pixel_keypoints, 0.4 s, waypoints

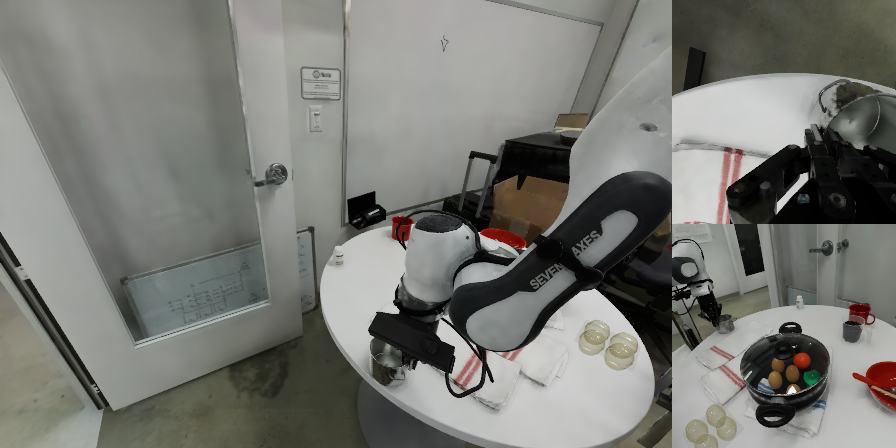R 158 297 580, 0 89 45, -82 -26 50, 4. Camera 582, 1 -89 -45

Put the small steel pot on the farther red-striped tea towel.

R599611497593678501585673495
